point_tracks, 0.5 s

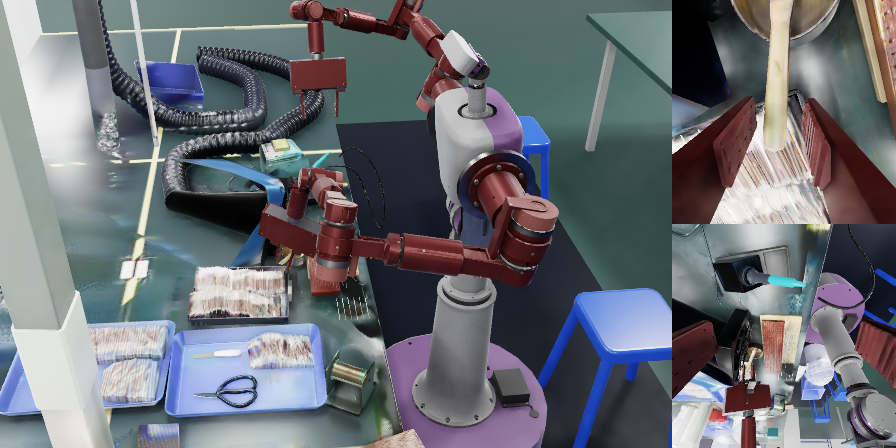R -47 -329 2245, 5 96 28, 99 -9 13, 91. L -140 100 2036, -21 72 67, 91 39 -13, 29. Camera 1284, 0 -83 -56
0: (317.9, 72.5, 2.211)
1: (301.5, 114.7, 2.238)
2: (338.6, 112.1, 2.252)
10: (291.5, 229.5, 1.956)
11: (292.3, 264.7, 2.032)
12: (275.9, 257.5, 2.039)

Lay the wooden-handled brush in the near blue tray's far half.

0: (317.3, 72.7, 2.213)
1: (300.7, 114.9, 2.239)
2: (338.0, 112.3, 2.254)
10: (291.5, 229.5, 1.955)
11: (288.7, 263.1, 2.034)
12: (279.5, 259.1, 2.037)
